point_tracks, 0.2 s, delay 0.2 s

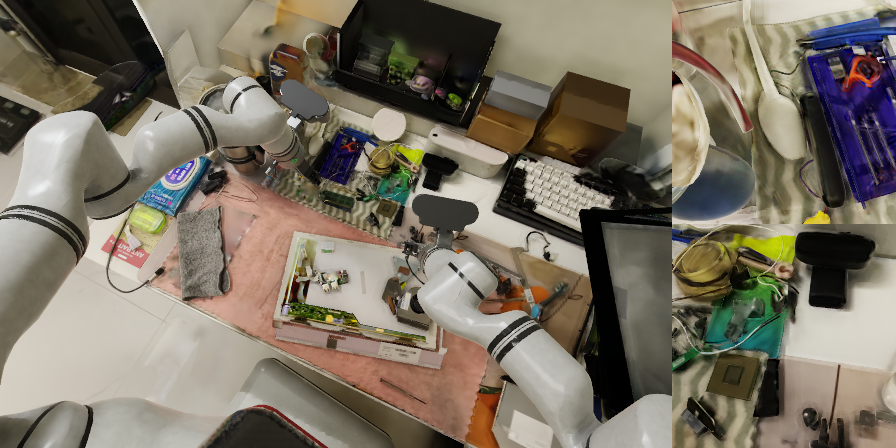R 180 49 758, 9 -8 99, 98 19 -8, 36. L -62 -107 815, 17 16 97, 79 57 -23, 34. Camera 752, 0 -38 -92
0: (432.2, 257.1, 0.639)
1: (409.0, 244.8, 0.760)
2: (435.8, 250.2, 0.756)
10: (293.0, 158.2, 0.698)
11: (317.6, 182.9, 0.809)
12: (299.0, 169.9, 0.821)

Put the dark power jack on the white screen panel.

0: (431.0, 253.8, 0.641)
1: (407.9, 242.0, 0.762)
2: (434.7, 247.2, 0.758)
10: (295.3, 155.5, 0.700)
11: (319.7, 180.7, 0.810)
12: (301.3, 167.8, 0.823)
